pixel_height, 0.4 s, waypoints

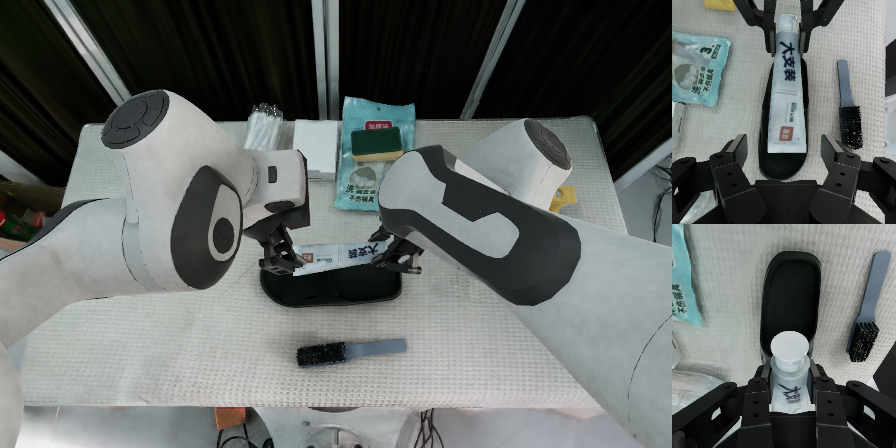R 75 683 250, -46 89 -4, 7 0 -100, 27. L -57 621 244, 35 94 3, 7 0 -100, 65. Camera 855, 0 92 40, 100 0 0

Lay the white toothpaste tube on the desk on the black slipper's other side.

R440262148499496504473 L284235249500500501501
